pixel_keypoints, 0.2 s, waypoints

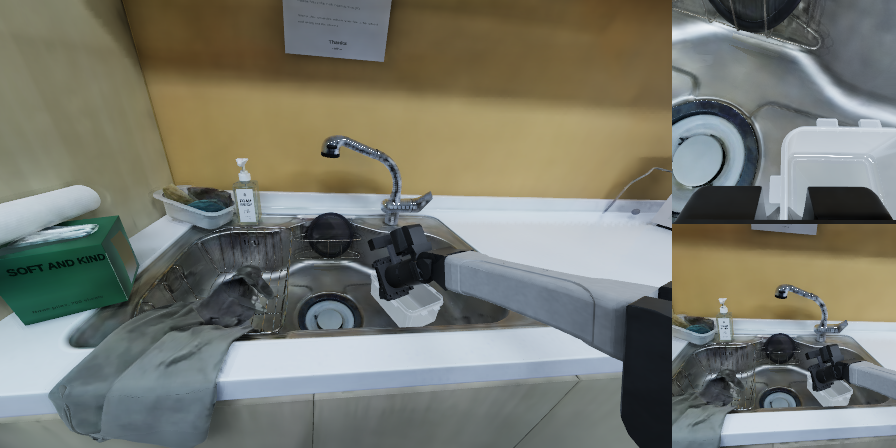R 130 199 586, -30 35 89, 91 -18 38, 4. Camera 311, 5 -90 -43

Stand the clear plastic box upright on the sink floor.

R573609526545612526550609520
